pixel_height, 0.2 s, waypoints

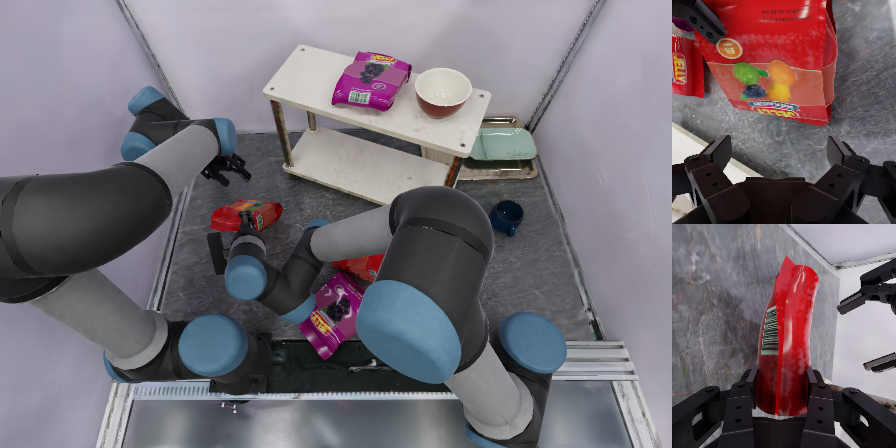R -257 811 470, -21 62 76, -7 -78 62, 35. L -304 793 602, 50 86 -13, -83 51 21, 84. Camera 947, -4 86 50, 100 5 0

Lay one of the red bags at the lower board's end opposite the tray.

R271217153509503501465 L231181153502497505501
